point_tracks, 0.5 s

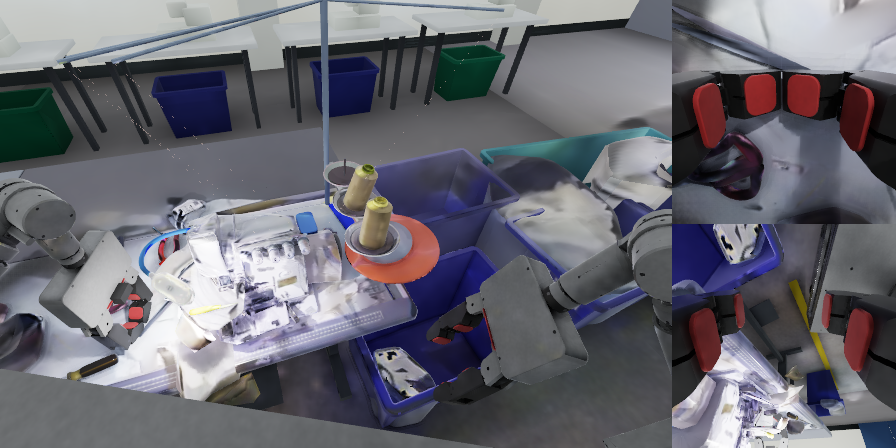R 223 297 679, -38 64 67, -9 70 -71, 106. L -508 271 829, -1 70 71, -5 71 -70, 1. Base. Head 8 45. Camera 774, 1 -71 -71
0: (479.5, 342.0, 0.598)
1: (437.2, 335.8, 0.723)
2: (445.6, 395.9, 0.634)
10: (117.5, 304.6, 0.743)
11: (137.8, 332.6, 0.821)
12: (141.7, 324.9, 0.836)
base: (0.000, 0.000, 0.000)
head: (0.141, 0.784)

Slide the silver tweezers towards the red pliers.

0: (479.5, 342.0, 0.598)
1: (437.2, 335.8, 0.723)
2: (445.5, 395.8, 0.634)
10: (126.4, 308.8, 0.736)
11: (147.0, 336.4, 0.815)
12: (149.0, 329.1, 0.828)
head: (0.139, 0.784)
